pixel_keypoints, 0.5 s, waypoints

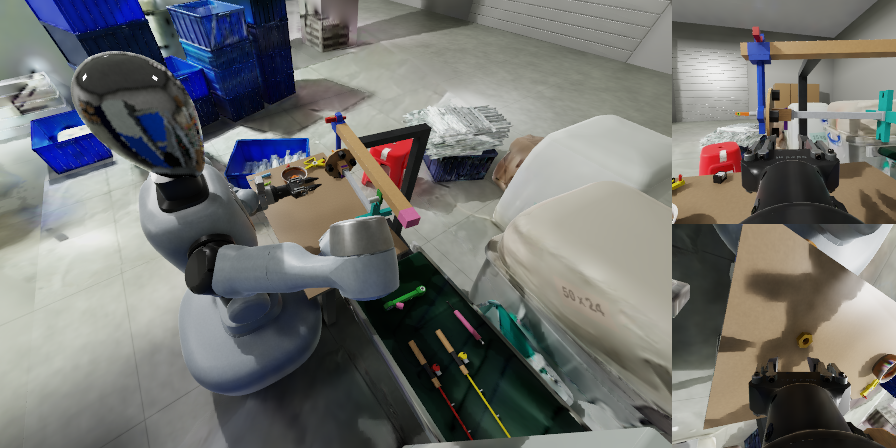R 1 91 1036, 0 11 99, -73 -68 8, 52. L -77 -174 1096, 93 -29 22, 37 71 -60, 40. Camera 1304, 0 -65 -76

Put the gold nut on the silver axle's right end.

R484523521501537508483523522 L454449500484446496479430503
